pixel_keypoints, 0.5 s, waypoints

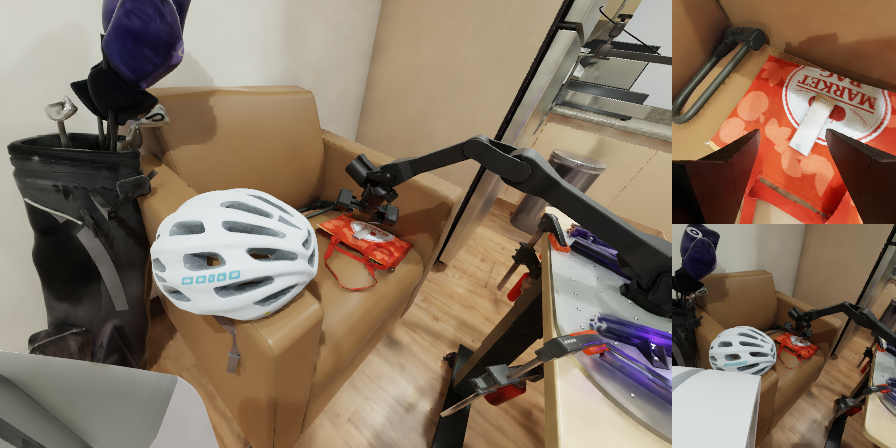R 80 -23 842, -19 36 91, 94 32 6, 60. Camera 343, 14 -80 -58

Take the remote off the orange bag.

R543476556525492556544505543
